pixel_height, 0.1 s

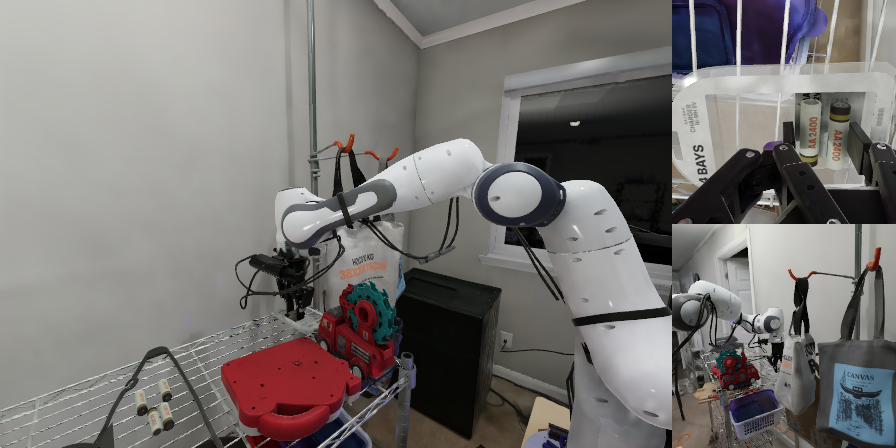R -114 373 703, 1 100 -1, -73 1 68, 41. Camera 385, 0 17 99, 100 0 0

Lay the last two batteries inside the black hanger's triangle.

R295313011500500500499
